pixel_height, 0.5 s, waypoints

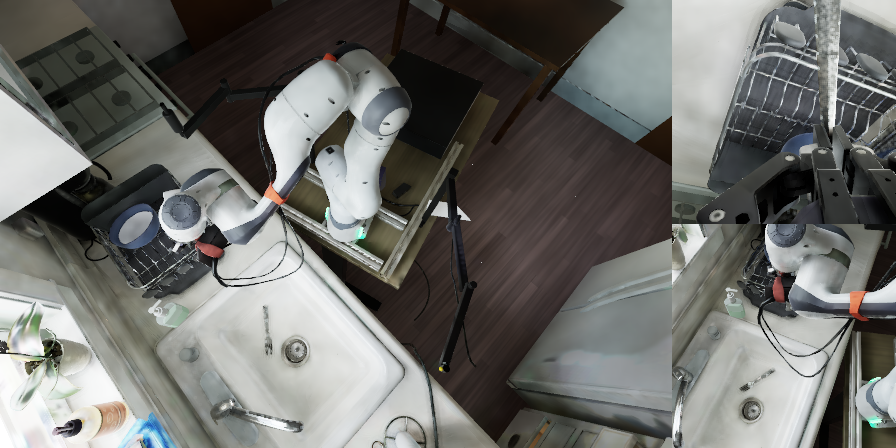R -421 853 331, -38 90 22, -43 3 -90, 9. Camera 1131, 0 92 39, 100 0 0

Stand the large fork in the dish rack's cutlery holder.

R141187308518518534491
